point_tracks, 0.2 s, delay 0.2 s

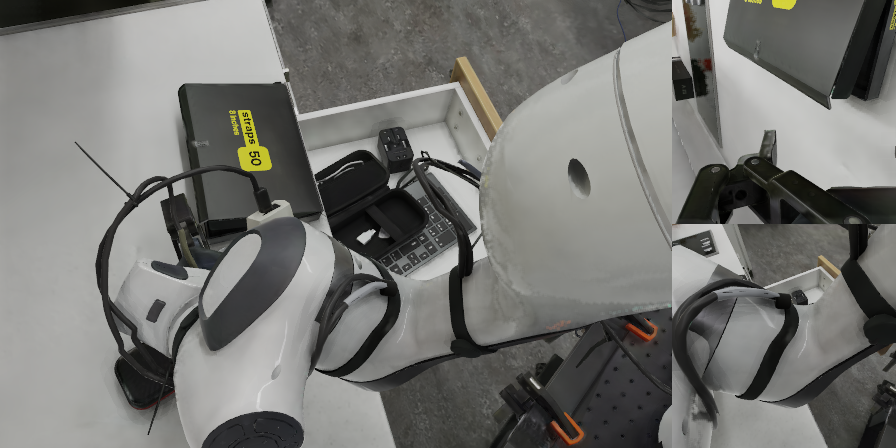R -178 15 630, -36 -39 85, 22 85 49, 81. Camera 632, 0 -49 -87
0: (205.8, 284.0, 0.529)
1: (176.0, 200.5, 0.605)
2: (205.4, 269.2, 0.655)

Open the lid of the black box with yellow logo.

0: (201.0, 278.9, 0.525)
1: (170.3, 192.9, 0.599)
2: (201.8, 261.3, 0.651)
